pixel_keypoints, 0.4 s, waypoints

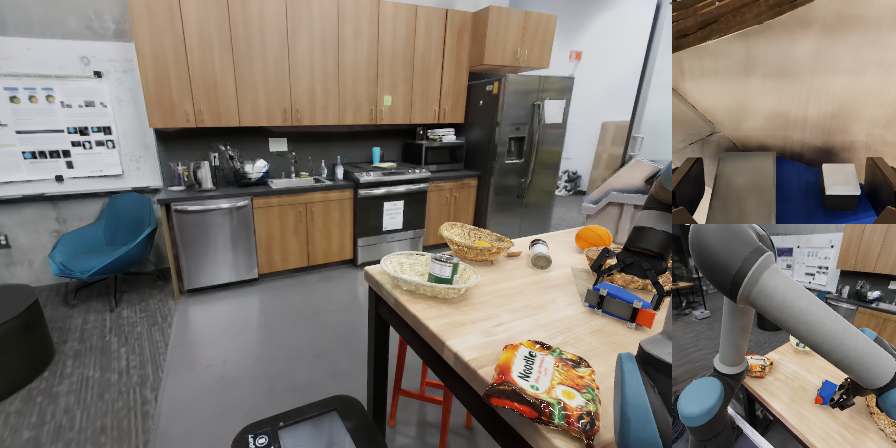R 611 162 694, -42 91 2, 50 25 -83, 85. Camera 399, -2 -95 -30

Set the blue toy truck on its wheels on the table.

R810537499767603477804623525
